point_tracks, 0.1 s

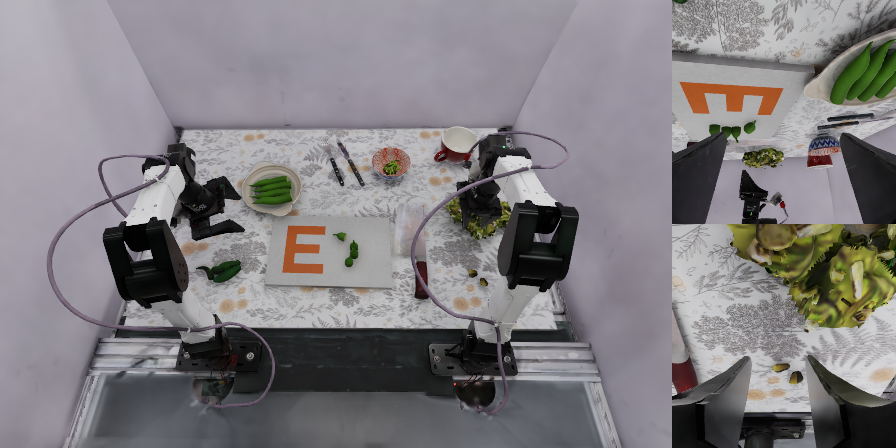R 365 -4 988, 3 40 92, 100 -3 -2, 43. L -259 -26 965, 28 39 88, -22 -86 46, 92. Camera 934, -2 -53 -85
0: (488.8, 201.9, 0.878)
1: (461.3, 222.8, 0.988)
2: (485.2, 222.0, 0.987)
10: (209.5, 192.3, 0.859)
11: (234.2, 195.9, 0.990)
12: (238.4, 232.7, 0.939)

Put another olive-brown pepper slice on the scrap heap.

0: (494.2, 217.1, 0.863)
1: (465.4, 240.2, 0.968)
2: (488.6, 236.0, 0.973)
10: (209.5, 192.3, 0.859)
11: (234.3, 195.9, 0.990)
12: (238.5, 232.8, 0.939)
